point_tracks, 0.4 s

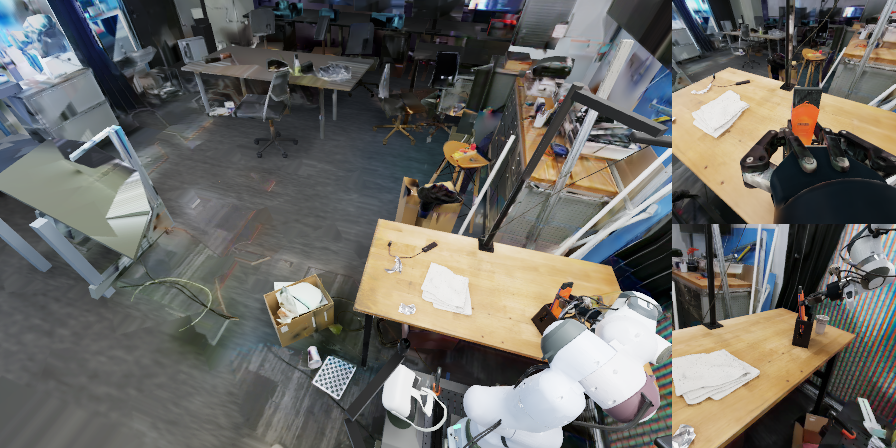R 897 285 1227, -17 -28 95, 98 -13 14, 41. Camera 1286, 0 -69 -72
0: (592.2, 313.0, 1.113)
1: (556.5, 297.6, 1.222)
2: (570.1, 295.0, 1.231)

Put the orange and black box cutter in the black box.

0: (590.2, 315.5, 1.122)
1: (559.5, 298.9, 1.234)
2: (564.0, 298.0, 1.237)
